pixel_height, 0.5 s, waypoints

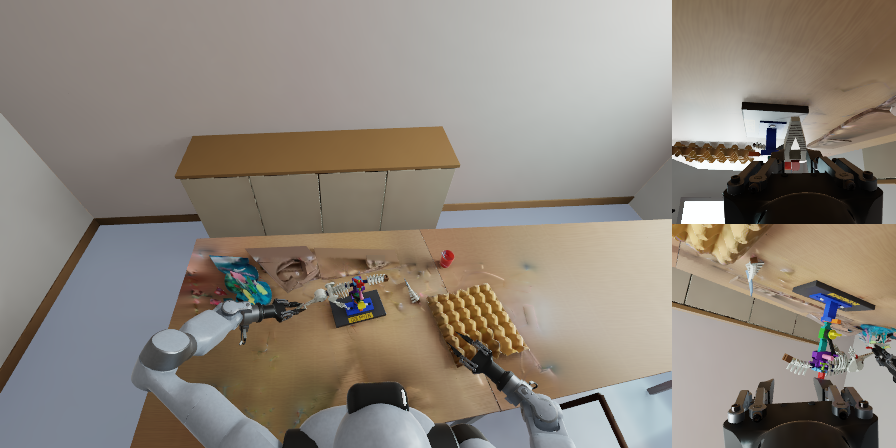R 376 1076 416, -64 12 76, -72 26 -65, 47. L -160 1180 589, 83 45 34, -40 4 92, 23. Camera 1290, -2 75 66, 100 2 0

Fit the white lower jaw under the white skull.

R454339214500500500501 L312301149505524494477
